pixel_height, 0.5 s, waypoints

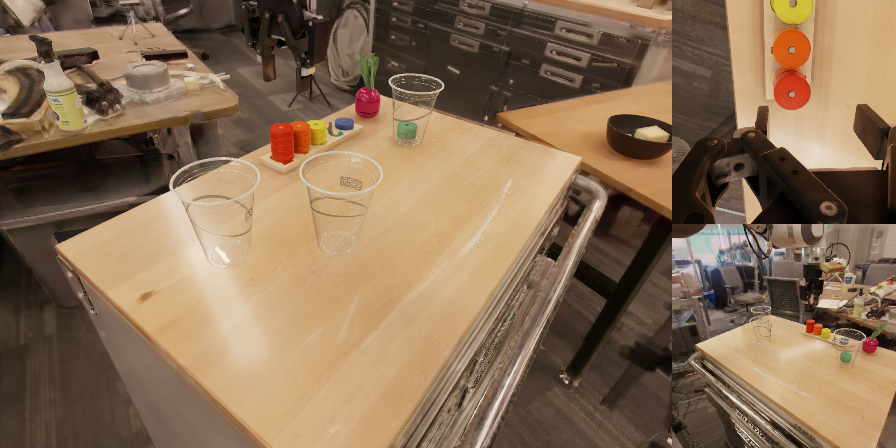R -66 213 606, 0 100 2, 79 1 -62, 64. Camera 348, 2 62 79, 100 -4 0

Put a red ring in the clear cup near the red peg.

R281124069498501500499
